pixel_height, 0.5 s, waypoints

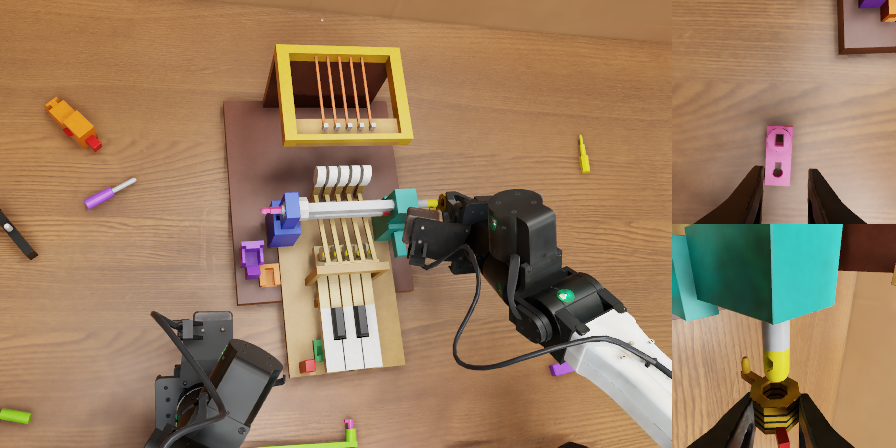R 331 718 253, -10 71 70, -8 -71 70, 25. L 12 768 30, -3 91 41, 100 0 7, 23. Camera 860, 22 93 28, 97 -23 0

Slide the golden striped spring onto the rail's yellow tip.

R454207143501503500475 L200378060495503501499
